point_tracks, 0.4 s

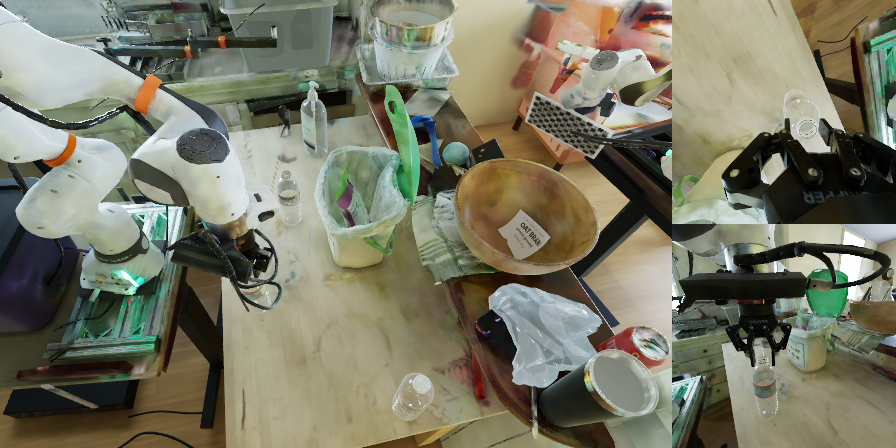R -189 96 796, -1 60 80, -95 -24 18, 46. Camera 880, 0 -60 -80
0: (235.4, 236.6, 0.701)
1: (261.3, 273.4, 0.791)
2: (233.1, 265.1, 0.802)

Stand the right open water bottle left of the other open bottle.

0: (233.6, 235.7, 0.700)
1: (260.1, 272.6, 0.789)
2: (231.8, 264.5, 0.801)
